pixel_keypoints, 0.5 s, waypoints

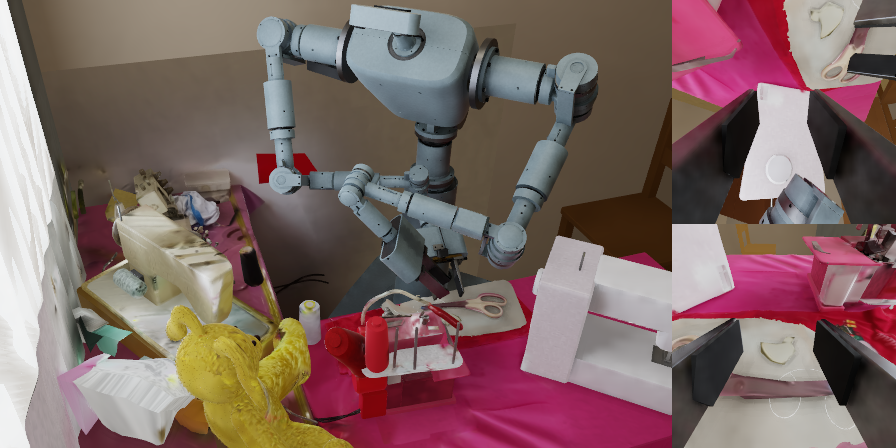R 278 169 1632, 18 86 -48, -98 11 -16, 59. L 243 142 1508, 69 66 29, 19 -55 81, 39. Camera 1132, 0 -83 -56

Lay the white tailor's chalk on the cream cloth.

R599535501624595501597601502 L571543503606582501604603505
